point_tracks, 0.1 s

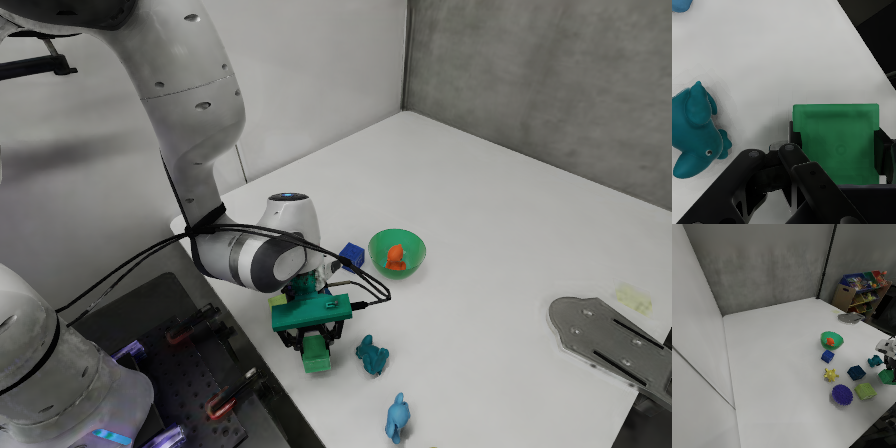R -43 267 692, 11 91 39, -99 15 -7, 48. Camera 733, -5 -73 -68
0: (307.4, 304.9, 0.645)
1: (331.7, 349.3, 0.695)
2: (299.3, 354.9, 0.690)

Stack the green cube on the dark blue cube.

0: (305.7, 283.3, 0.653)
1: (320.7, 330.1, 0.701)
2: (307.8, 332.7, 0.699)
